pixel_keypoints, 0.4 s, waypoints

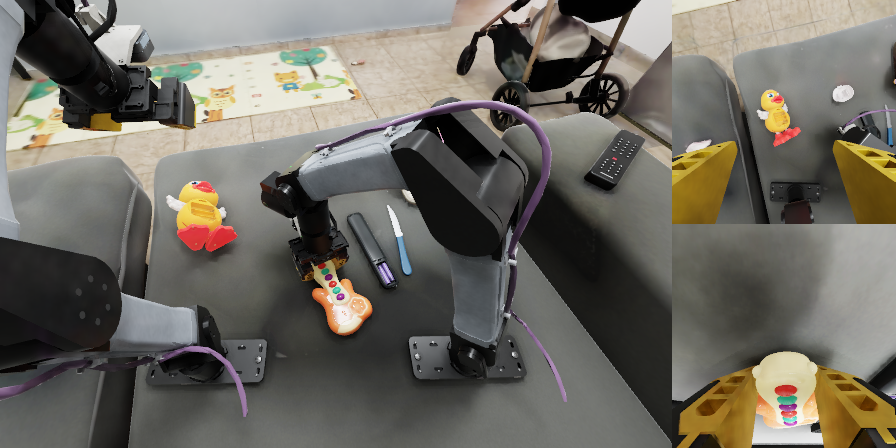R -29 96 614, 7 70 71, 90 -35 25, 47. L -276 -151 427, -3 13 99, 100 -4 3, 93. Camera 570, 1 -58 -81

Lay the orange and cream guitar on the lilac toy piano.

R480477401473552417500536415 L261271530361348523285356518
